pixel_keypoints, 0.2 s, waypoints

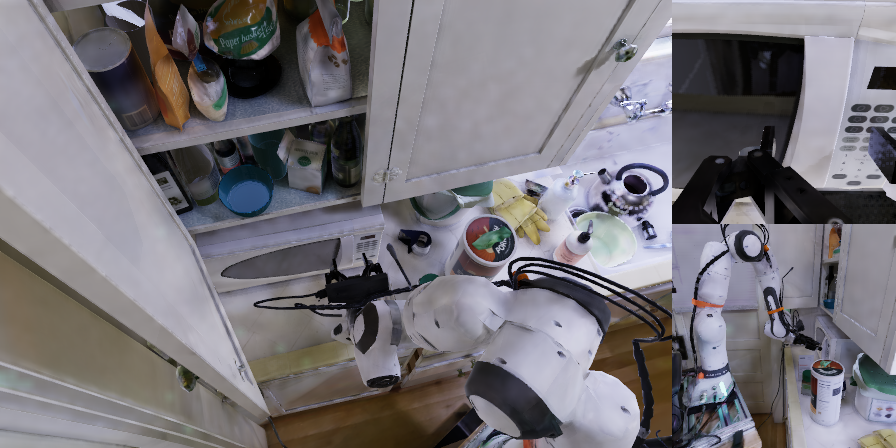R 33 88 1240, -18 -65 73, 98 -18 8, 67. Camera 1314, 0 -45 -89

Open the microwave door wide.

R520598509494548507525539507
